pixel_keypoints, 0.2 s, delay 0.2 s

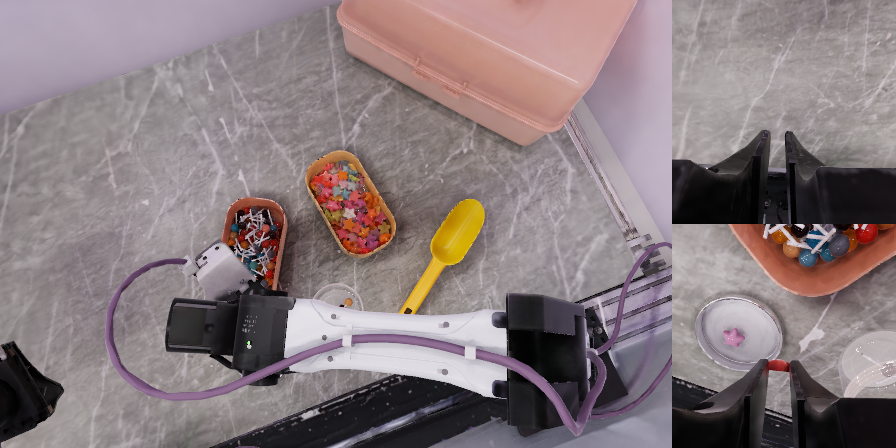R -104 156 651, -24 6 97, 72 -66 22, 17. L -379 218 569, -14 -11 98, 92 -39 8, 13. Camera 752, -1 -24 -97

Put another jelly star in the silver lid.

R427713527415689525431668521 L155830500224740500204754500
